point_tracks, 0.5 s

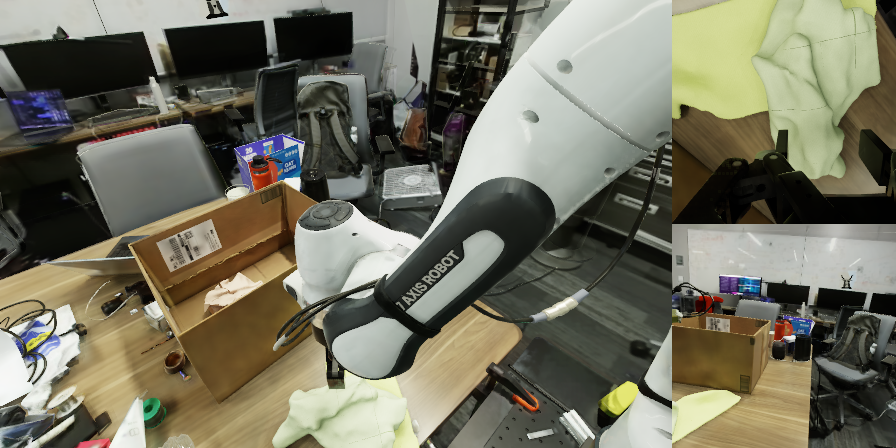R 5 263 602, 6 80 59, -2 60 -80, 52. Camera 761, -6 -80 -59
0: (335.0, 326.9, 0.531)
1: (339.0, 349.6, 0.631)
2: (338.5, 386.6, 0.574)

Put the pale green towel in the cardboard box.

0: (350.6, 352.0, 0.567)
1: (349.2, 370.2, 0.667)
2: (356.8, 405.9, 0.610)
